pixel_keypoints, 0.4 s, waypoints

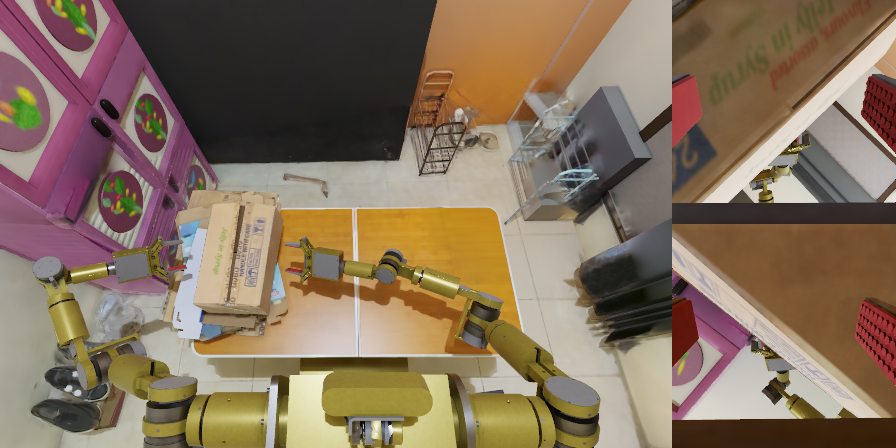R -167 111 1184, -92 -12 38, -2 97 25, 83. L -508 102 1179, 84 -17 52, 1 -95 -32, 83. Camera 1323, -2 -43 -90

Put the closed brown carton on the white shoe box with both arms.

done
